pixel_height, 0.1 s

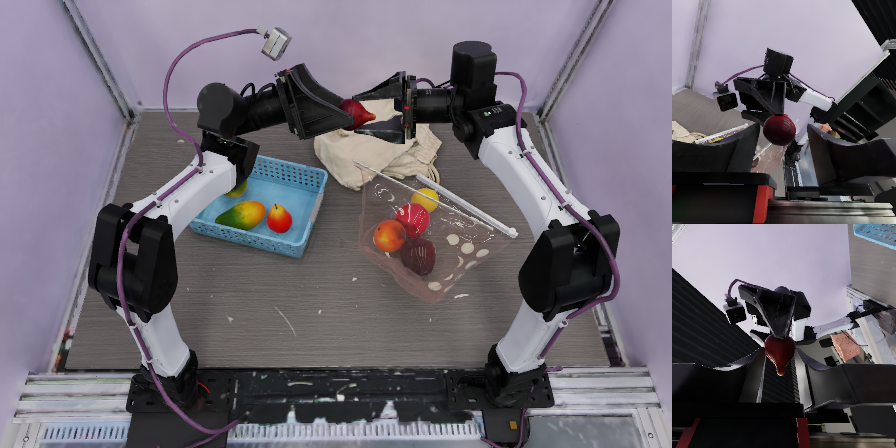R 42 545 541, -99 11 8, 5 86 -50, 47. L 19 533 533, 96 -27 7, -10 -57 -82, 77. Camera 943, 0 86 52, 100 0 0

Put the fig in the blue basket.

R361113398500500500479 L348111406498499500501
